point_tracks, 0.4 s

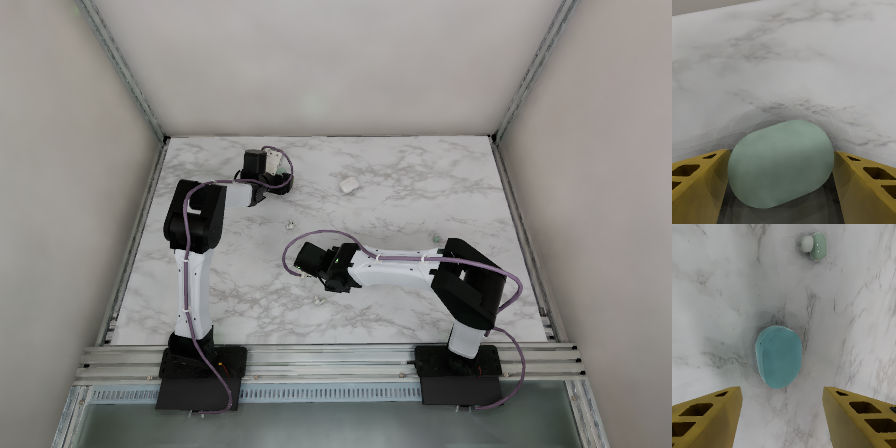R 16 113 963, 4 1 100, 14 -99 0, 55. L -188 -154 1181, 23 -30 93, 95 26 -15, 68. Camera 951, 1 -51 -86
0: (340.6, 273.0, 0.843)
1: (340.0, 281.6, 0.963)
2: (344.0, 253.1, 0.963)
10: (262.2, 183.3, 1.069)
11: (290.4, 179.3, 1.174)
12: (264.9, 172.8, 1.187)

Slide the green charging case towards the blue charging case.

0: (340.6, 273.0, 0.843)
1: (339.9, 281.8, 0.963)
2: (344.0, 252.9, 0.963)
10: (262.4, 182.3, 1.068)
11: (289.8, 178.1, 1.173)
12: (265.7, 171.7, 1.185)
